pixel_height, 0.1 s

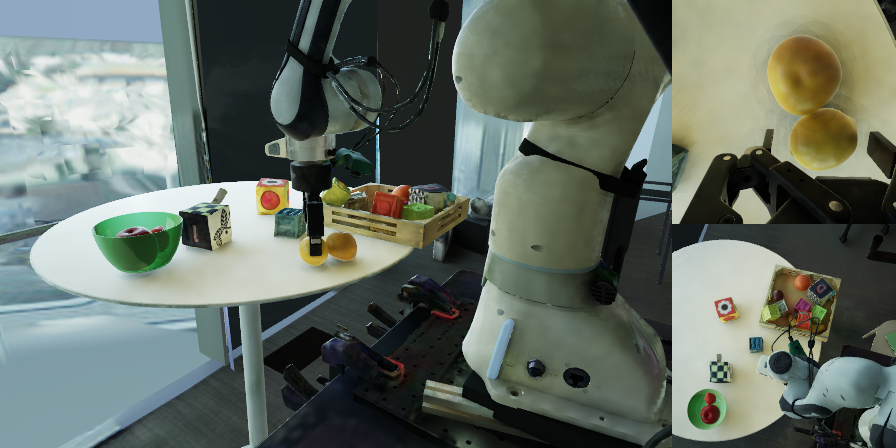R -42 290 747, 1 100 -1, 12 -1 -99, 82. Camera 325, 0 31 95, 100 0 0

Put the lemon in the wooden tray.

R313252024500500500499
